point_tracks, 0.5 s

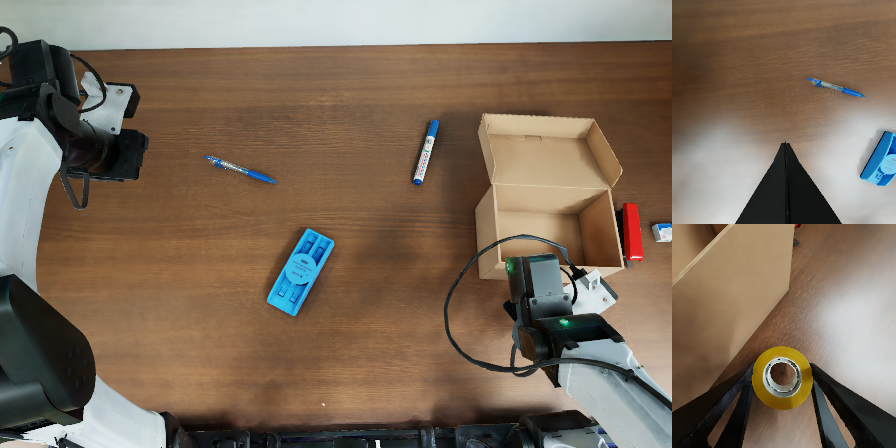R 335 142 748, 46 2 89, 55 78 -30, 54. L -308 -91 704, 3 4 100, 100 8 -3, 0. Camera 791, 1 -35 -94
0: (541.1, 326.5, 0.642)
1: (531.0, 293.7, 0.759)
2: (562.7, 333.0, 0.737)
10: (85.2, 146.5, 0.584)
11: (136.7, 163.5, 0.703)
12: (123.5, 162.5, 0.704)

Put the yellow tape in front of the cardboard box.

0: (535.2, 331.8, 0.663)
1: (531.0, 303.5, 0.777)
2: (555.5, 333.9, 0.759)
10: (85.2, 146.7, 0.584)
11: (136.7, 163.5, 0.703)
12: (123.5, 162.5, 0.704)
